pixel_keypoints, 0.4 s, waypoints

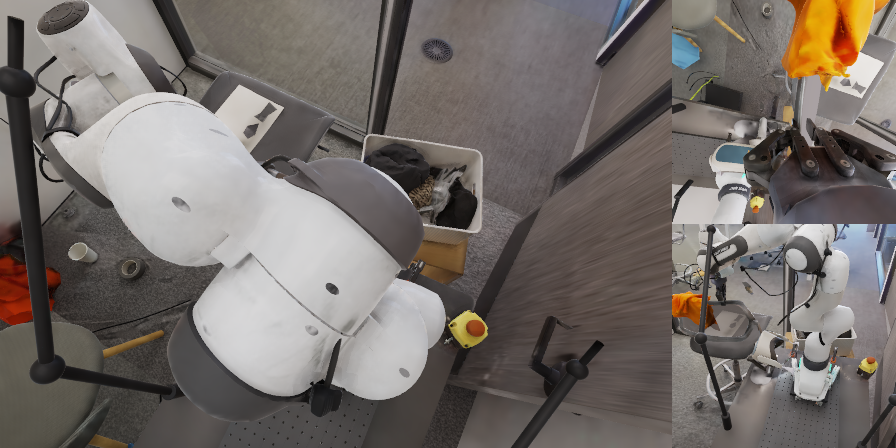R -329 -152 762, 2 31 95, 21 -93 30, 22. Camera 1165, 0 -36 -93

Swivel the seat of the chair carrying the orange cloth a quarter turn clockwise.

R316343500336421486350374507
